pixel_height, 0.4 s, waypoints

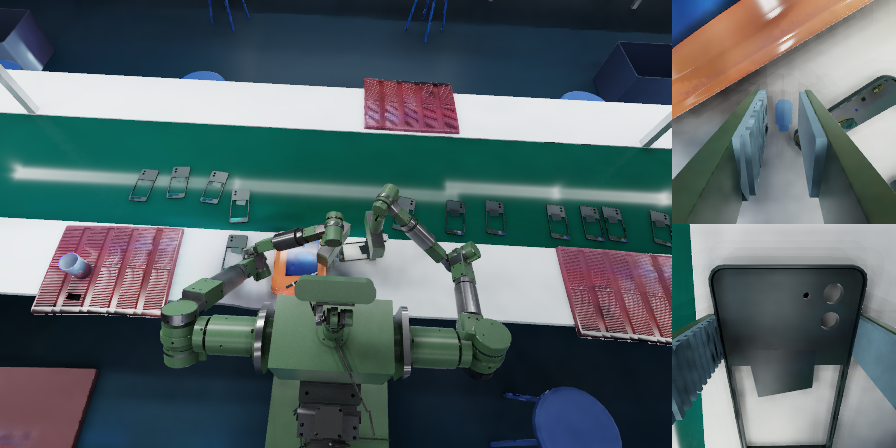R 162 1234 604, 0 100 0, 12 0 -99, 74. L 20 1222 560, 0 100 0, 51 0 86, 18. Camera 1247, 2 87 50, 100 -2 0

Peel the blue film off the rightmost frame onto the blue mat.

R371249014500500500484 L333258021500500500501
